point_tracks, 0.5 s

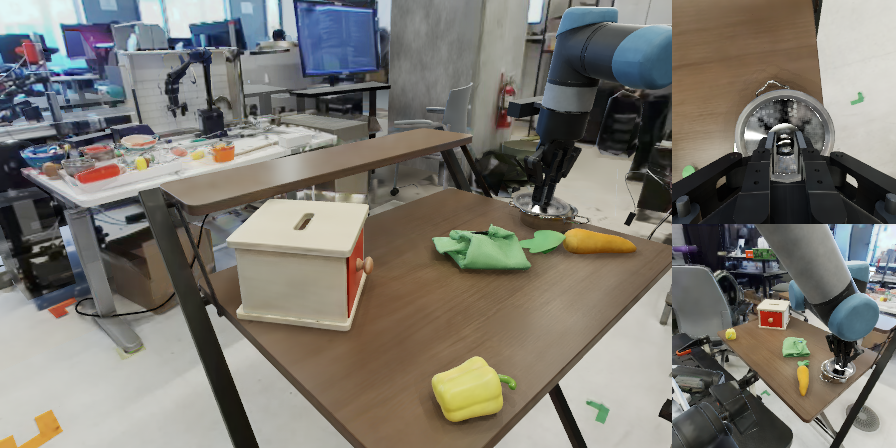R 382 -58 779, 0 88 48, 86 -24 45, 16. Camera 322, -4 -92 -39
0: (560.3, 128.0, 0.722)
1: (537.4, 194.6, 0.770)
2: (550.0, 190.4, 0.787)

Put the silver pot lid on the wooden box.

0: (549.9, 90.8, 0.680)
1: (530.0, 163.0, 0.731)
2: (537.0, 160.7, 0.741)
